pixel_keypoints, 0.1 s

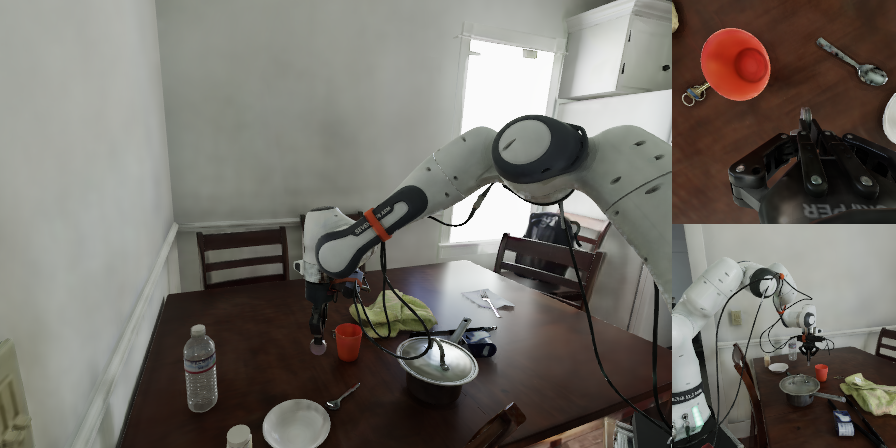R -44 300 865, -2 98 21, -14 20 -97, 10. Camera 581, 3 -98 -22

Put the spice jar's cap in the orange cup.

R490582504489644499488649510
